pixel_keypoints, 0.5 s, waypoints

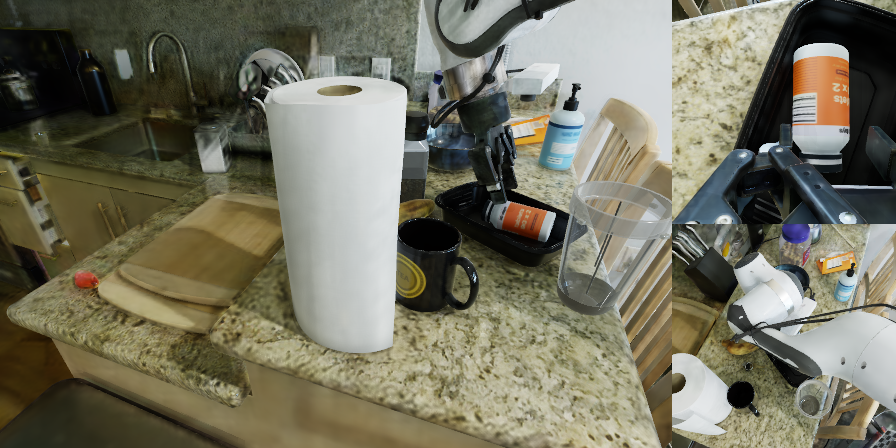R 281 -54 649, 37 90 25, -59 43 -68, 59. Camera 373, -2 -85 -53

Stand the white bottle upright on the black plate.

R664392505686478512673509507
